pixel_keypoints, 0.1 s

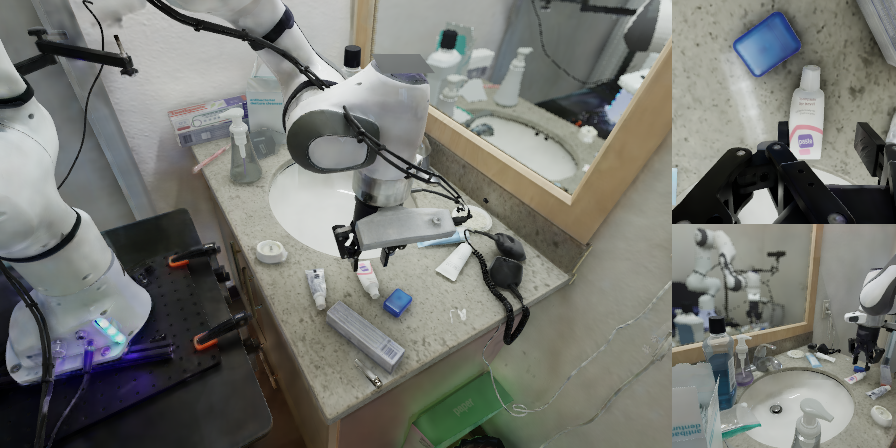R 60 70 659, -4 73 68, -97 14 -20, 52. Camera 570, 3 -72 -69

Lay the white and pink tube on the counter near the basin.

R542483495553553496517561499
